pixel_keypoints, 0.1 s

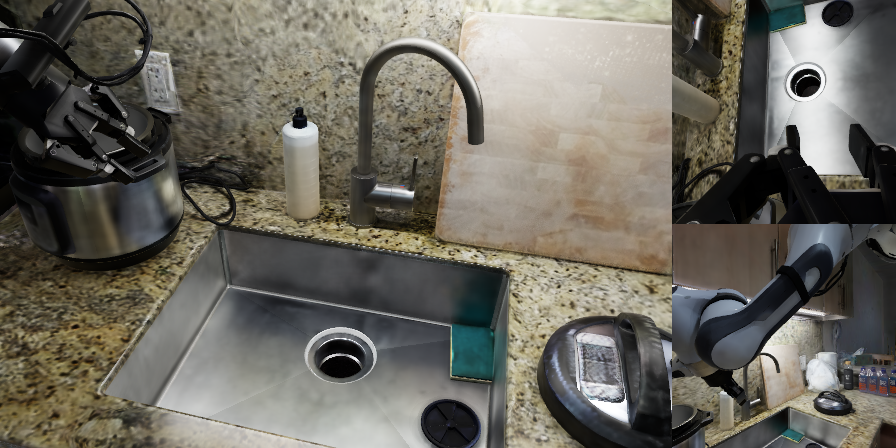R -259 -78 751, 65 56 51, -21 78 -59, 42. Camera 787, 0 -81 -59

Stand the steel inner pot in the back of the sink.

R155276519249352526232396512
